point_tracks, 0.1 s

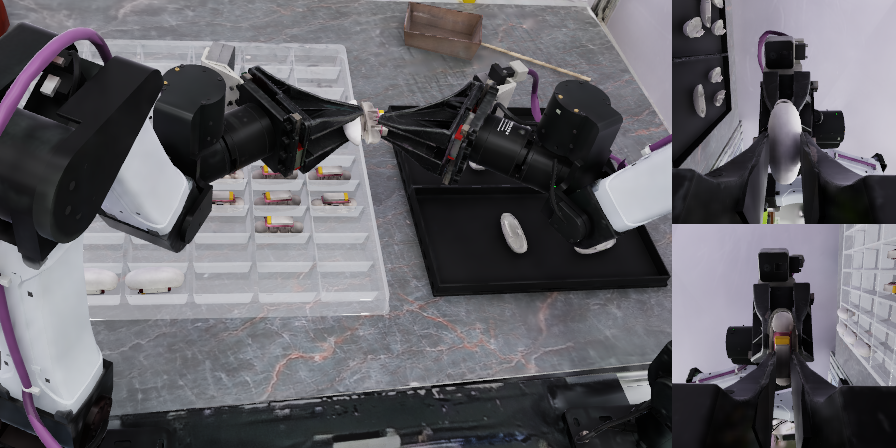R 60 -108 795, -90 -40 18, -14 65 75, 12. L 10 -112 788, 74 -42 52, 16 -64 -75, 22. Camera 713, 16 -62 -77
0: (495.6, 166.9, 0.774)
1: (394.3, 112.1, 0.783)
2: (388.4, 134.6, 0.807)
10: (255.6, 162.0, 0.726)
11: (348.9, 104.0, 0.772)
12: (342.2, 133.6, 0.804)

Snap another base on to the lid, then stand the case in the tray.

0: (497.6, 166.4, 0.773)
1: (395.7, 114.6, 0.787)
2: (392.0, 128.4, 0.802)
10: (254.3, 160.8, 0.725)
11: (345.0, 110.0, 0.780)
12: (341.9, 124.0, 0.795)
